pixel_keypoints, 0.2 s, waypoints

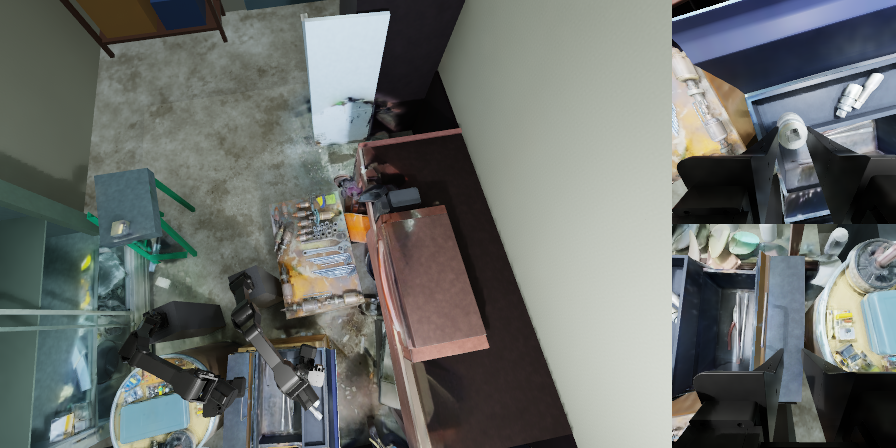R -409 621 1032, 2 67 74, -100 7 -4, 20. L -107 568 1104, 19 32 93, -20 94 -28, 26. Camera 1458, 0 -31 -95

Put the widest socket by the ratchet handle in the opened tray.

R378740500394752500386753500 L463745498473739501473730495
